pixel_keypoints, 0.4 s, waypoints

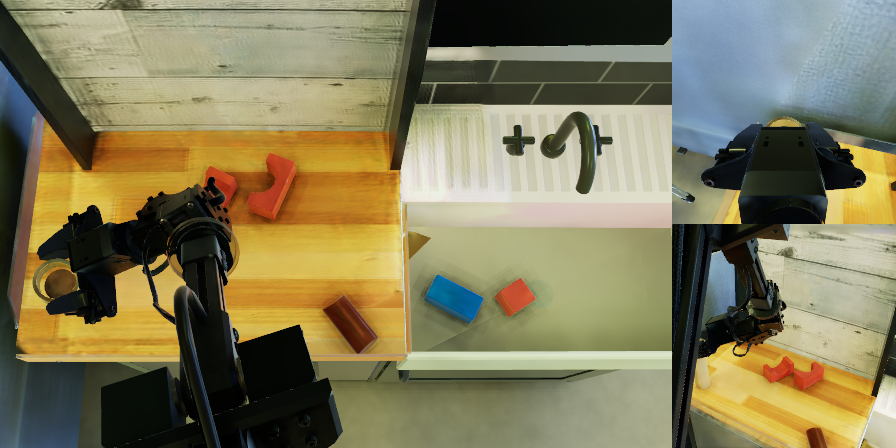R -247 49 632, -87 35 36, -25 -93 28, 40. Camera 817, 1 -30 -95

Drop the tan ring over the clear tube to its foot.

R337516518237622519230545514
